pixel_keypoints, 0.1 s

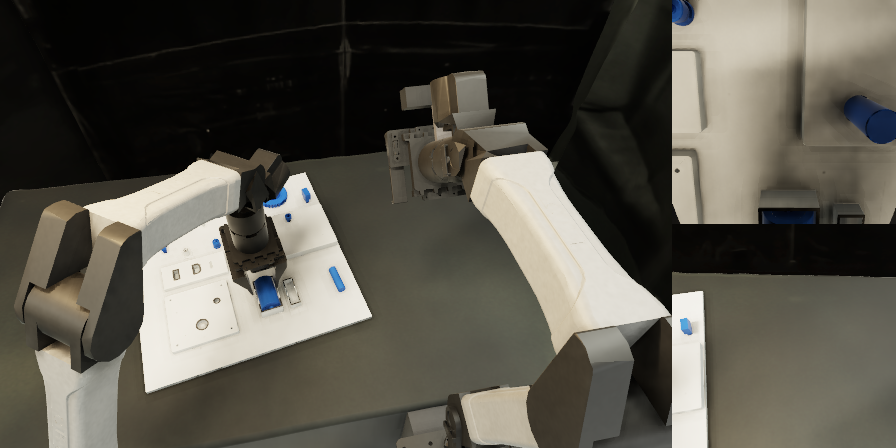R 133 -49 706, -13 -9 99, 98 -14 12, 74. L -126 108 785, -4 54 84, 94 -27 22, 41. Camera 716, 0 -64 -77

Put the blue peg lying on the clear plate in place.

R613456500555459500613448500 L416526453445567461412578471
